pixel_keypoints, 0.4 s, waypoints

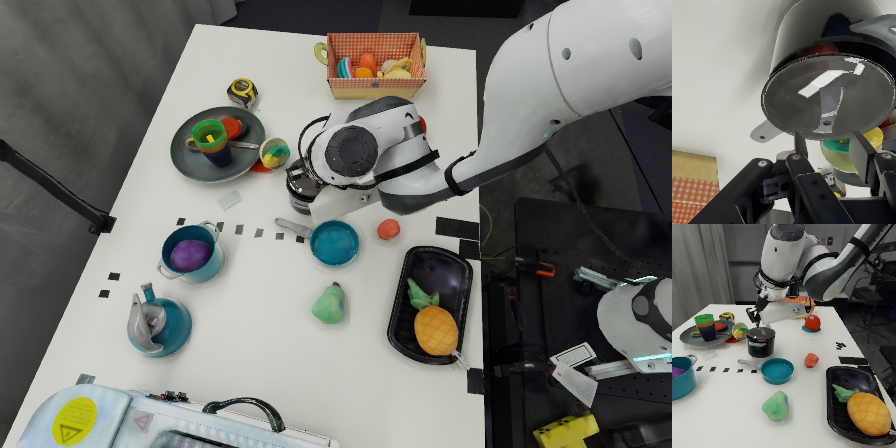R -50 -127 835, -21 -9 97, -92 36 -16, 38. Camera 832, 0 -44 -90

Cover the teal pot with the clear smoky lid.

R485413530489411527462425525
